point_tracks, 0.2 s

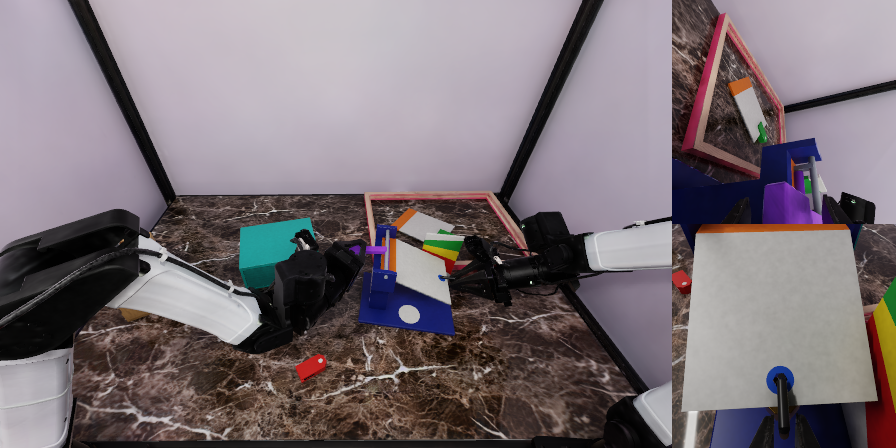R 252 121 606, -86 24 46, 22 -63 74, 12. L 42 57 588, 54 -45 71, 27 -70 -66, 42. Camera 581, -1 -76 -65
0: (522.3, 272.6, 0.551)
1: (457.0, 287.9, 0.594)
2: (455.7, 276.2, 0.618)
10: (322.8, 288.0, 0.503)
11: (362.0, 242.0, 0.567)
12: (352.2, 261.3, 0.608)

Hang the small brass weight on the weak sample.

0: (521.8, 272.5, 0.551)
1: (457.2, 294.5, 0.582)
2: (454.5, 270.2, 0.630)
10: (322.8, 288.0, 0.503)
11: (362.0, 241.8, 0.567)
12: (352.1, 261.4, 0.608)
